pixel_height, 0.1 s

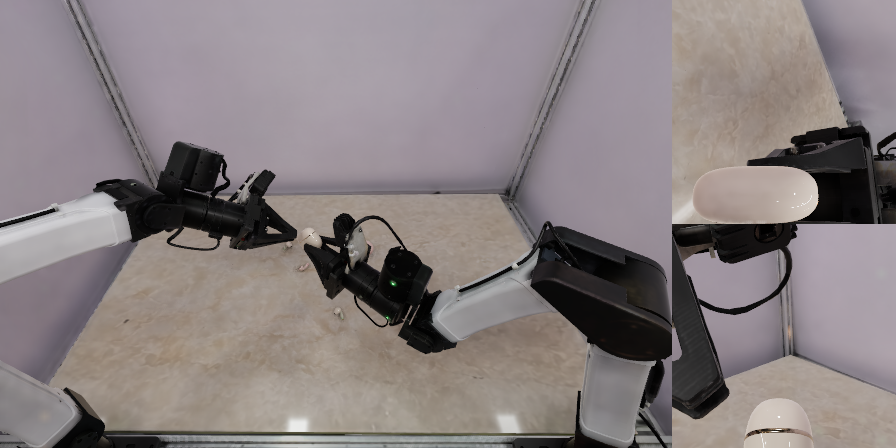R -47 447 442, -76 -13 64, 64 5 77, 23. L -93 412 438, 86 48 16, 51 -78 -37, 7. Camera 674, -1 67 75, 100 2 0

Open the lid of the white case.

R314244231500499501477 L289239253500499500499
